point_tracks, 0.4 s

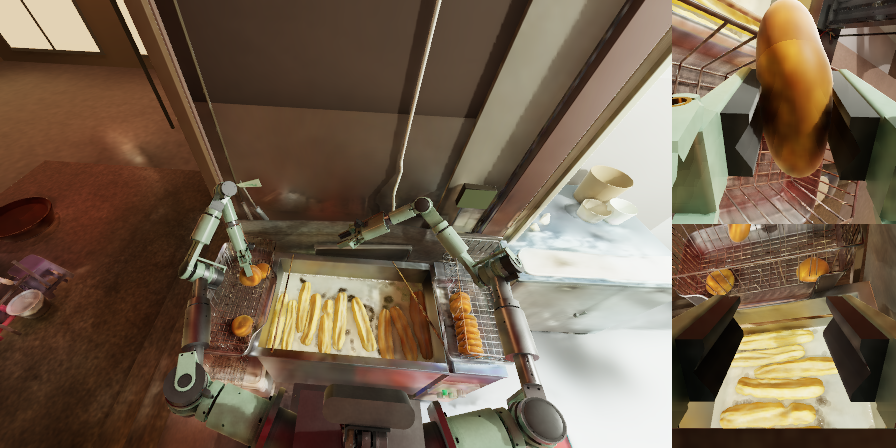R 22 65 1041, -84 39 38, 8 -60 79, 42. L -350 190 1070, 27 95 18, 19 13 -97, 26. Camera 1357, 2 -66 -75
0: (368.4, 228.7, 0.995)
1: (341.0, 245.7, 1.016)
2: (342.0, 235.5, 1.065)
10: (239.7, 243.3, 1.048)
11: (248.9, 272.7, 1.048)
12: (250.3, 269.3, 1.092)

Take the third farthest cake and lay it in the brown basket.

0: (368.4, 228.7, 0.995)
1: (341.0, 245.8, 1.016)
2: (341.9, 235.4, 1.066)
10: (230.2, 244.3, 1.035)
11: (237.1, 274.8, 1.027)
12: (238.2, 272.4, 1.067)
